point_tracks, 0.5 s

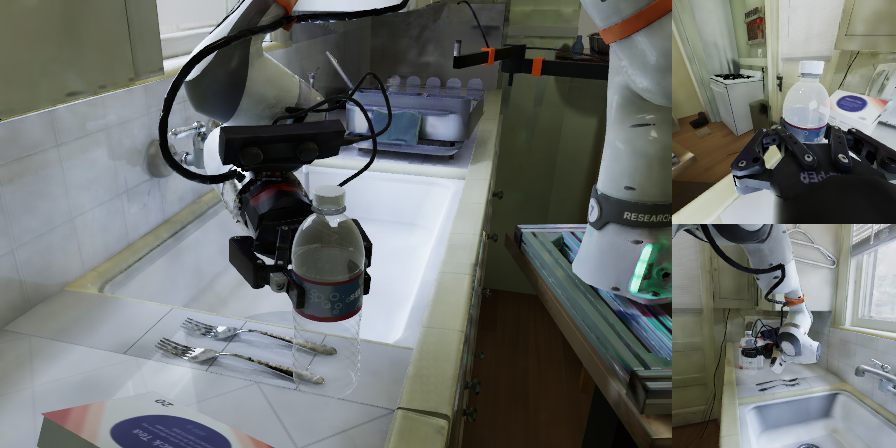R -3 59 515, 42 47 -78, -90 14 -41, 61. Camera 409, 0 -92 -39
0: (285.6, 226.3, 0.608)
1: (371.7, 280.4, 0.531)
2: (290.5, 297.5, 0.498)

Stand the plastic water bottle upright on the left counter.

0: (275.9, 270.8, 0.595)
1: (339.0, 334.6, 0.505)
2: (295.7, 345.5, 0.491)
